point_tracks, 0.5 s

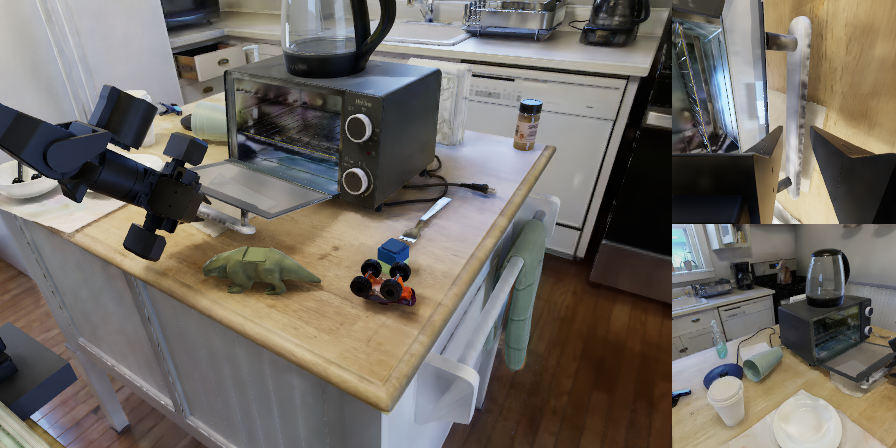R -216 -24 714, 46 25 85, -38 92 -7, 24. Camera 405, -4 -85 -53
0: (137.4, 184.5, 0.612)
1: (205.9, 196.6, 0.715)
2: (195.0, 221.9, 0.712)

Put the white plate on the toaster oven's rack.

0: (121.6, 172.9, 0.588)
1: (195.1, 186.0, 0.692)
2: (183.9, 212.5, 0.689)
